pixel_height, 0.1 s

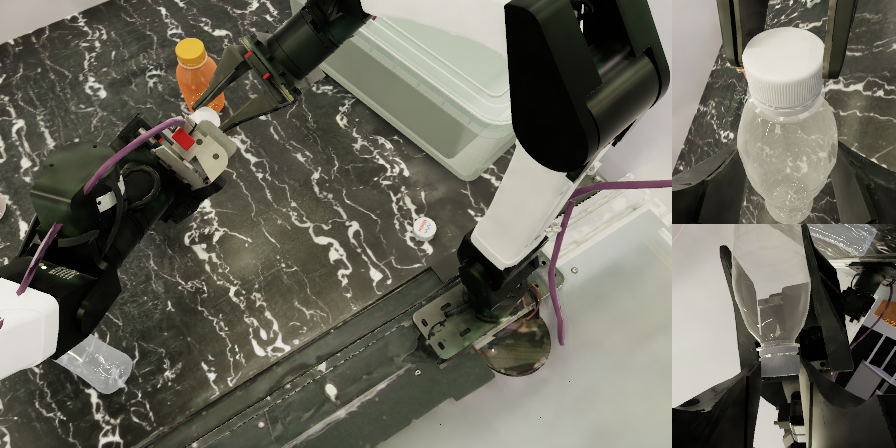R -131 495 396, -76 53 -37, 63 47 -62, 29. L -189 555 394, 33 26 91, 67 61 -42, 56. Camera 705, 0 88 47, 100 0 0

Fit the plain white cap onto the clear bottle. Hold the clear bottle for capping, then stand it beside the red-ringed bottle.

R216113208502500500493 L176148150500500500490
